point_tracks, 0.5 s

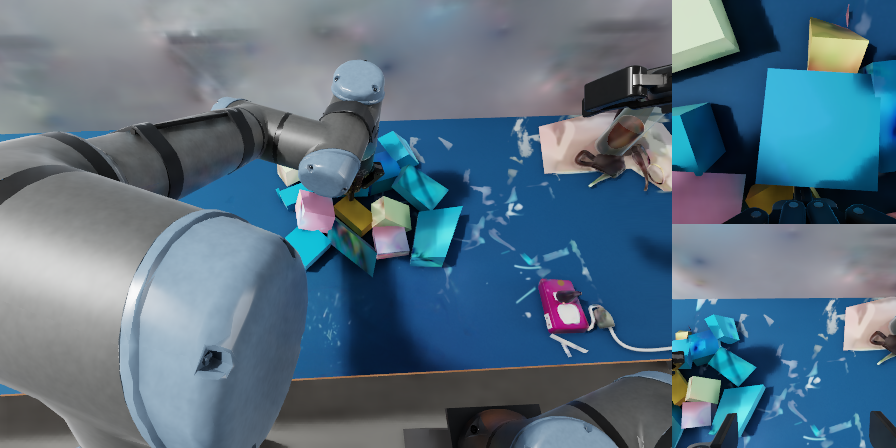R 328 -134 461, -1 -4 100, 100 -4 1, 88. L 31 -63 851, 0 45 89, 97 -21 11, 0. Camera 774, 1 -45 -89
0: (725.8, 70.9, 0.341)
1: (576.5, 108.2, 0.460)
2: (670.5, 104.7, 0.461)
10: (353.0, 160.6, 0.744)
11: (355.2, 193.3, 0.852)
12: (346.0, 195.2, 0.850)

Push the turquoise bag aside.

10: (353.2, 148.3, 0.718)
11: (364.8, 181.7, 0.829)
12: (336.4, 187.6, 0.822)
